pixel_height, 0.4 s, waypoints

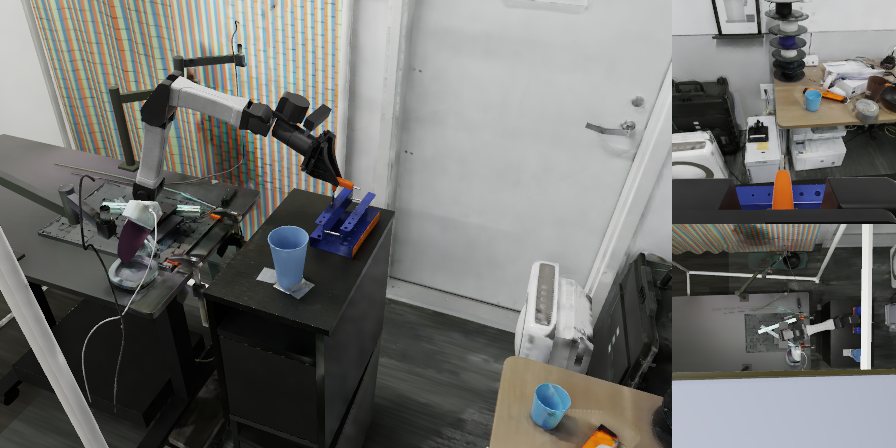R 13 707 1177, 84 37 -40, -43 0 -90, 16. Camera 872, 1 58 81, 100 -2 0

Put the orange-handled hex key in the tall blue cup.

R335174186501500504484
